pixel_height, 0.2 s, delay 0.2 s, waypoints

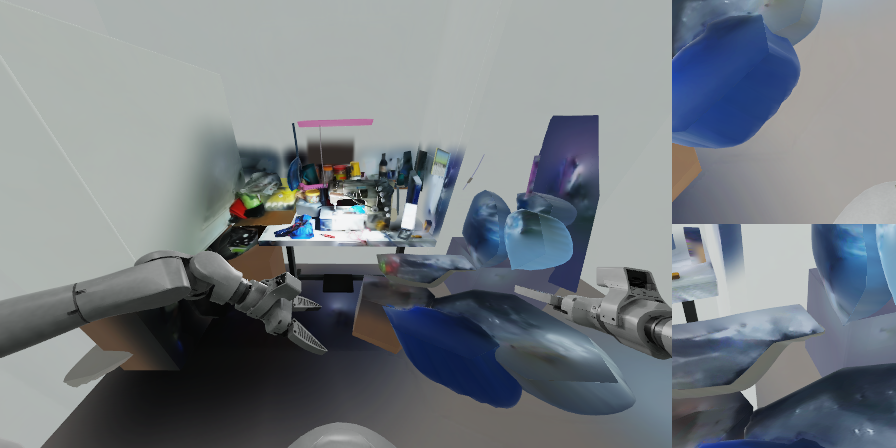R 580 429 369, 25 57 79, 95 0 -31, 119. L -46 526 338, 68 72 12, 18 0 -98, 119. Base. Camera 659, 0 49 87, 100 0 0

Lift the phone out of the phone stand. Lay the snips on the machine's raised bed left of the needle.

R546295230501501500499 L319327132500500500500 B519506500
